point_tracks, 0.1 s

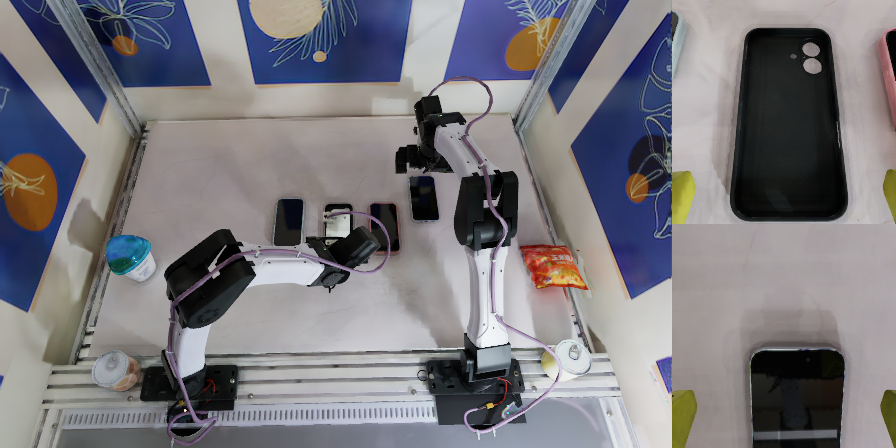R 231 -147 1119, 3 24 97, 100 -1 -3, 92. L 7 43 1028, 3 -28 96, 100 -4 -4, 92. Camera 952, -1 -51 -86
0: (430.2, 151.6, 1.003)
1: (400.9, 169.9, 1.121)
2: (442.6, 169.4, 1.118)
10: (337.5, 258.8, 0.913)
11: (361.5, 240.4, 1.026)
12: (316.2, 242.0, 1.030)

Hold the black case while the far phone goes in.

0: (432.8, 156.9, 1.011)
1: (402.8, 178.1, 1.125)
2: (444.6, 178.0, 1.124)
10: (337.4, 258.6, 0.913)
11: (361.5, 240.2, 1.026)
12: (316.1, 241.9, 1.031)
